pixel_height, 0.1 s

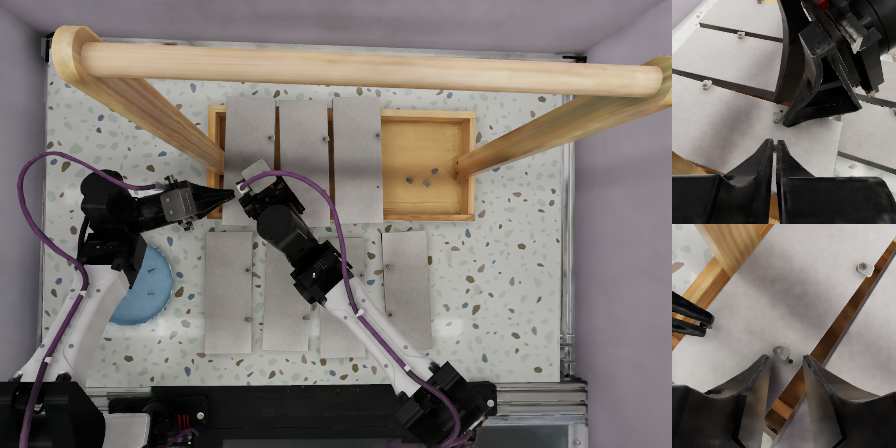R -90 813 69, -48 56 68, 82 0 57, 26. L -156 778 59, 94 19 29, 30 -3 -95, 5. Camera 900, 5 100 1, 100 -5 0

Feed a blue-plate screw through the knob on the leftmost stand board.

R261189112510467510499 L227195122500500500495
